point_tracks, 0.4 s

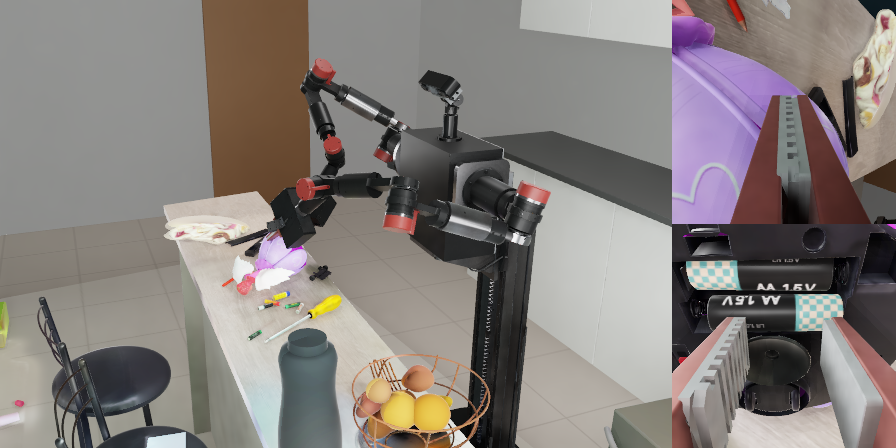R -134 42 2033, -47 80 -37, -78 -18 60, 27. L -179 35 1956, -56 45 70, -35 -89 29, 0. Camera 837, 0 -94 -34
0: (309.6, 205.5, 2.078)
1: (295.8, 239.9, 2.019)
2: (283.7, 236.8, 2.047)
10: (293.8, 216.9, 1.872)
11: (270.4, 233.4, 1.959)
12: (272.7, 239.9, 1.953)

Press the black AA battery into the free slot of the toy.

0: (307.8, 207.0, 2.072)
1: (294.0, 241.7, 2.014)
2: (282.1, 238.6, 2.041)
10: (293.6, 216.8, 1.873)
11: (270.5, 233.9, 1.959)
12: (272.8, 240.3, 1.953)
